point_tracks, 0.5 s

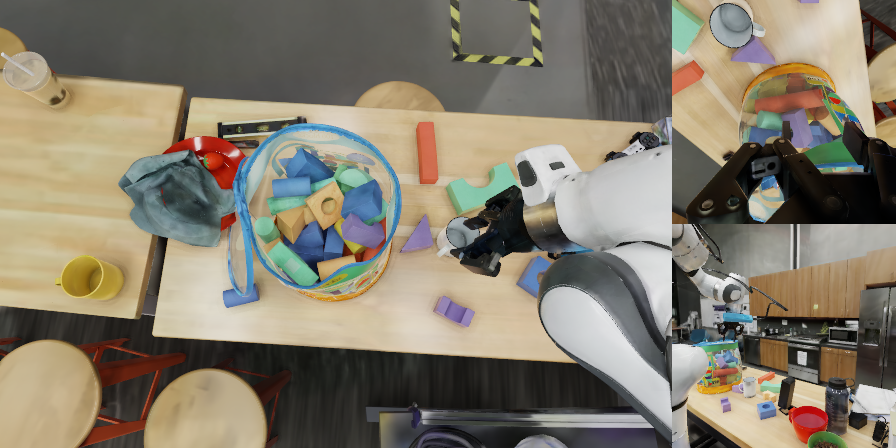R 203 24 676, -35 18 92, -47 82 -34, 53. Camera 992, 0 -26 -97
0: (521.8, 225.5, 0.566)
1: (473.3, 220.4, 0.689)
2: (456.4, 259.0, 0.664)

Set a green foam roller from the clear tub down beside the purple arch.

0: (471.9, 201.4, 0.567)
1: (425.3, 201.3, 0.687)
2: (414.7, 242.5, 0.662)
